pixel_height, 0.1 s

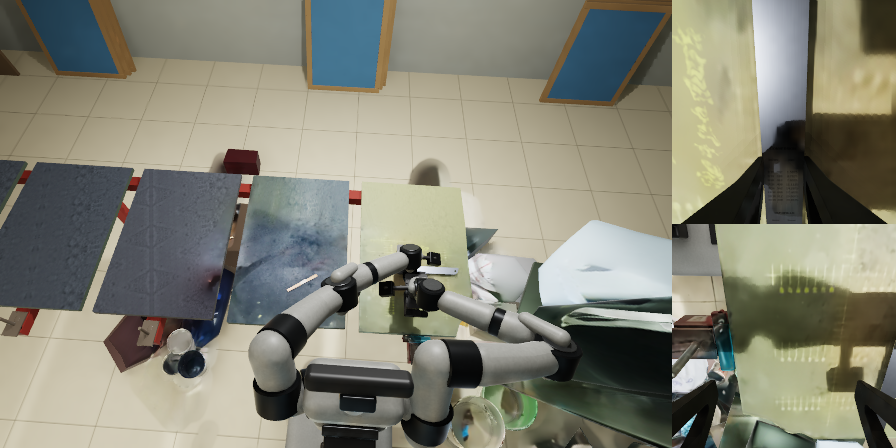R 247 1160 392, 0 100 2, 5 -2 100, 89. L 263 1277 549, 12 99 6, -5 7 -100, 24. Camera 1296, 1 87 49, 100 -1 0

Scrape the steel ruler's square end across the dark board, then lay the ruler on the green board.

L406269017499501500494
